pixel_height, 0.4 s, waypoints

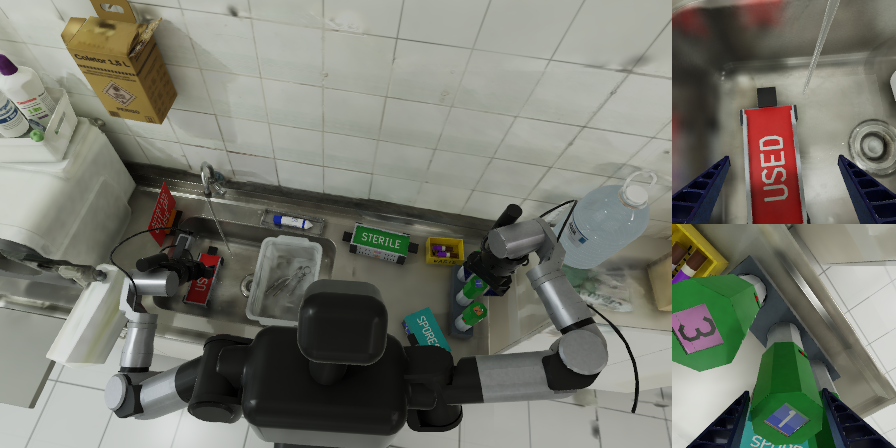R 410 1080 375, 0 100 0, 70 0 -71, 61. L -432 1232 501, 15 80 58, 97 -1 -25, 92. Camera 1239, 1 88 47, 100 -1 0

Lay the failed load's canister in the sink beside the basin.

R475287151500499500470 L199258045503506500493
